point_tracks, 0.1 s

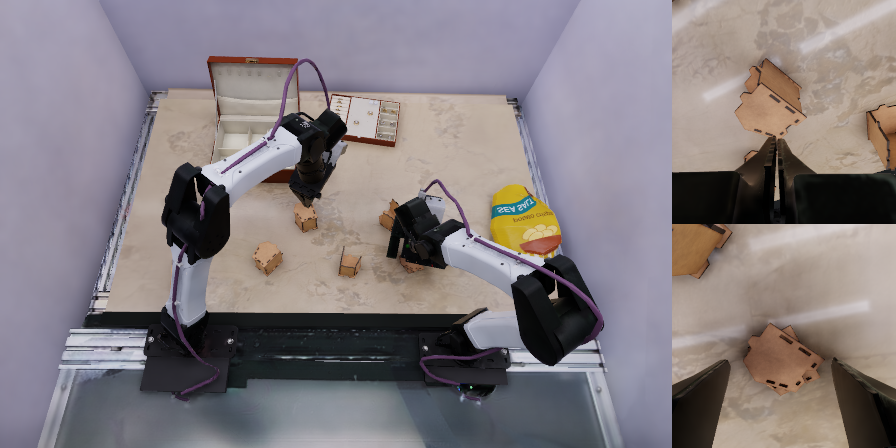R 189 75 1020, 7 0 100, 98 20 -7, 82. L -65 -56 995, 6 31 95, 88 44 -19, 2. Camera 960, 2 -47 -88
0: (419.5, 258.7, 0.901)
1: (392.6, 250.4, 1.024)
2: (434.0, 258.8, 1.017)
10: (302.0, 179.9, 0.881)
11: (312.6, 202.6, 0.992)
12: (304.7, 198.7, 0.997)

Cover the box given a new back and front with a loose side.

0: (418.7, 260.3, 0.908)
1: (391.7, 252.3, 1.031)
2: (433.1, 260.4, 1.024)
10: (302.0, 179.8, 0.881)
11: (312.6, 202.6, 0.993)
12: (304.8, 198.7, 0.997)
